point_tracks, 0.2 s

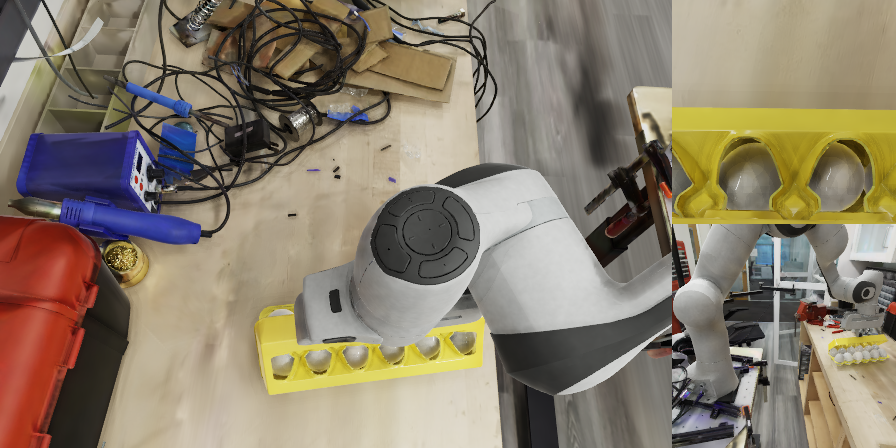R 55 121 583, -2 40 91, -99 12 -7, 0. Camera 711, 1 -45 -89
0: (395.0, 299.1, 0.474)
1: (390.7, 324.9, 0.584)
2: (374.0, 327.1, 0.583)

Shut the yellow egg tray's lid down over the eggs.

0: (392.7, 288.9, 0.481)
1: (390.2, 321.1, 0.589)
2: (373.7, 323.1, 0.588)
